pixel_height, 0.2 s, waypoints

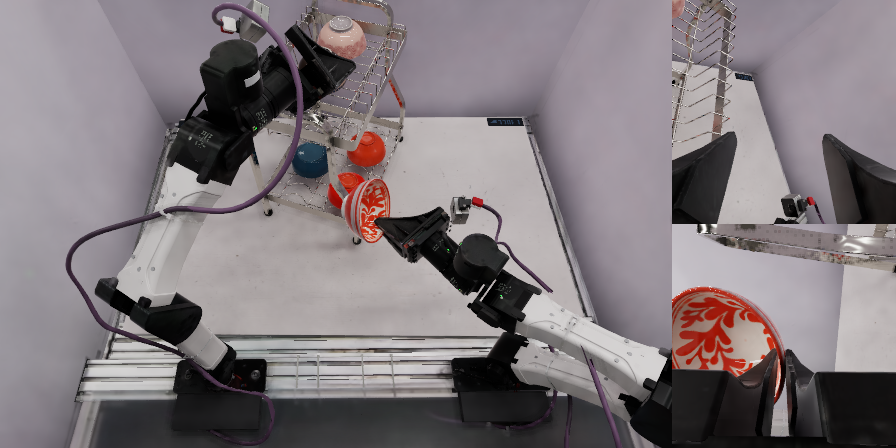R 71 666 399, -62 2 78, 14 99 9, 7. L -19 445 547, 55 8 83, 59 -74 -32, 72. Camera 969, -2 86 51, 100 3 0

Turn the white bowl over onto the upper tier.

R392207360514498530493 L342095507483507487501
